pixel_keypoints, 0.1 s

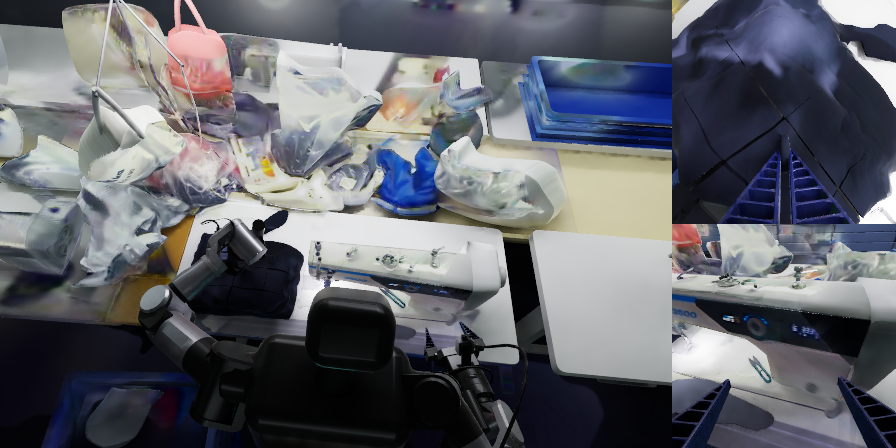R 317 303 1209, -19 -67 71, 98 -15 12, 103. L -309 143 1380, -23 32 92, 69 -61 39, 10. Camera 1401, 2 -52 -86

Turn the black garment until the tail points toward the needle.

L409550501411560499406565502
